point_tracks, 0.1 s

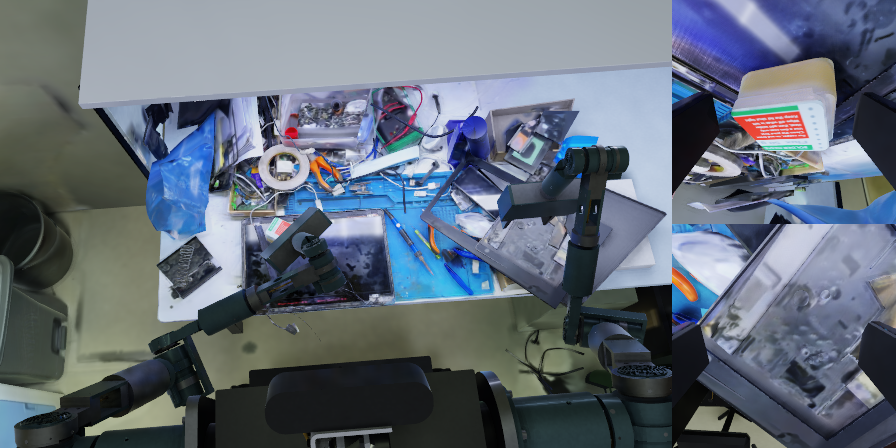R 406 -9 1246, 1 35 94, 100 -9 2, 80. L -116 25 1329, -28 -7 96, -70 69 -16, 73. Camera 1297, -1 -35 -94
0: (543.0, 198.3, 1.133)
1: (501.8, 222.2, 1.244)
2: (547.7, 217.9, 1.247)
10: (296.4, 239.6, 1.214)
11: (270.5, 249.0, 1.322)
12: (299.8, 220.7, 1.336)

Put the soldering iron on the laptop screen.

0: (542.5, 199.4, 1.133)
1: (501.4, 223.2, 1.245)
2: (547.3, 218.9, 1.247)
10: (296.1, 239.2, 1.186)
11: (269.8, 248.5, 1.294)
12: (299.5, 220.1, 1.308)
